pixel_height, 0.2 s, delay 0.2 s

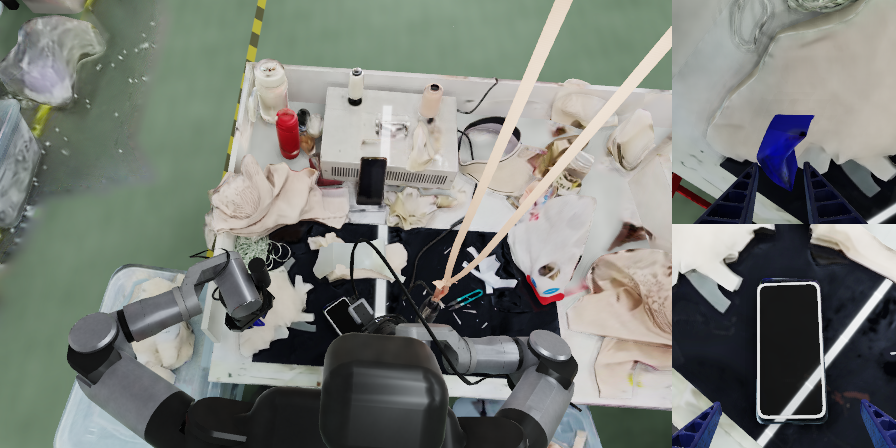R 83 1185 278, -30 86 41, 81 0 59, 91. L -182 1218 316, 0 100 2, 75 -1 66, 33. Camera 1307, 1 90 43, 100 -1 0

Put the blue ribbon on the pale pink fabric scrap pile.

R364333121500500500501 L265307072499513500496
